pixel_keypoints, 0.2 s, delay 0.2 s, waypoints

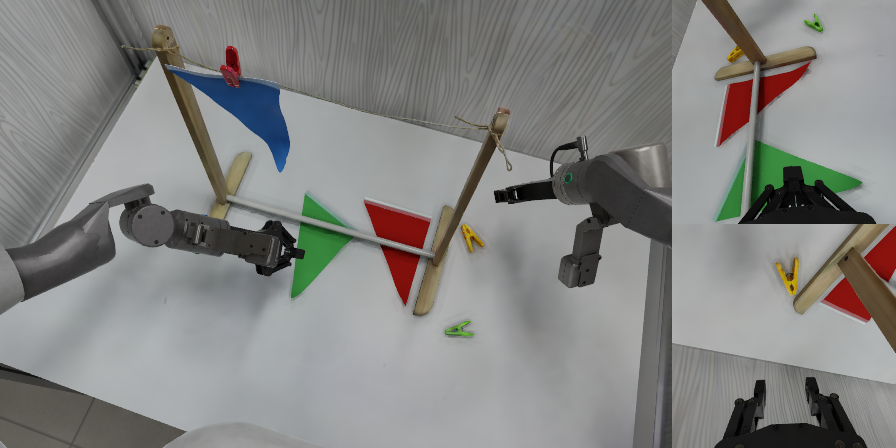R 284 -50 816, -23 -1 97, -95 22 -22, 38. L -61 50 851, 80 20 56, -20 98 -7, 0. Camera 897, 0 -40 -92

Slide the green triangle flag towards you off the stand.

R715464535684464530655476532 L404524517466554516468537517
